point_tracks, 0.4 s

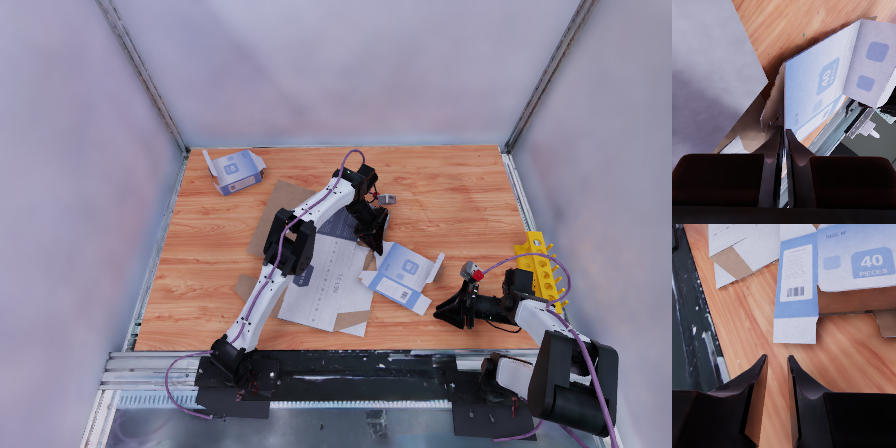R 265 220 921, -87 -8 48, 45 -50 74, 20. L 126 73 1036, 61 69 40, 61 -8 -79, 2. Camera 953, -2 -53 -85
0: (490.0, 319.7, 0.864)
1: (437.5, 315.3, 0.907)
2: (441.2, 304.8, 0.936)
10: (355.4, 220.5, 0.987)
11: (382.6, 249.2, 1.027)
12: (377.1, 249.4, 1.045)

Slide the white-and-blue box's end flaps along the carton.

0: (490.0, 319.7, 0.864)
1: (437.5, 315.4, 0.906)
2: (441.2, 304.7, 0.936)
10: (354.0, 213.0, 0.950)
11: (382.9, 242.5, 0.989)
12: (377.9, 242.9, 1.005)
